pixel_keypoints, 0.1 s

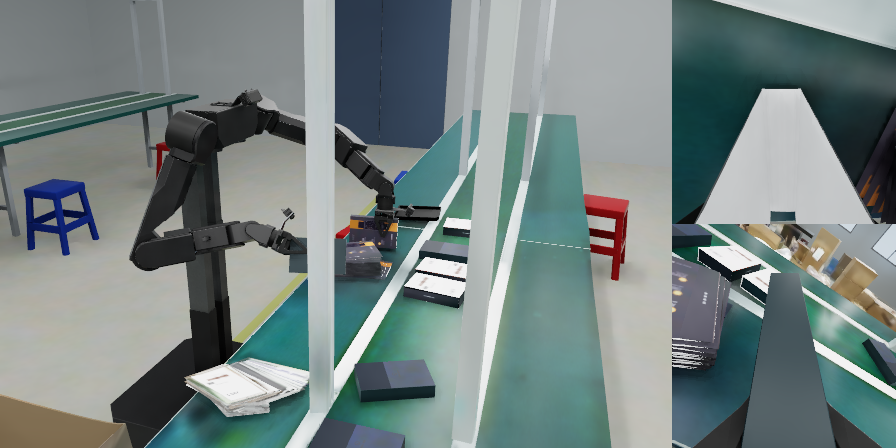R -97 82 1812, 93 36 -8, -4 -12 -99, 30. L 174 33 2162, -4 98 21, -16 20 -97, 35. Camera 832, 0 -94 -34

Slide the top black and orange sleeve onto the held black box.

R433519500469541492468540508 L552445487551496488552493483
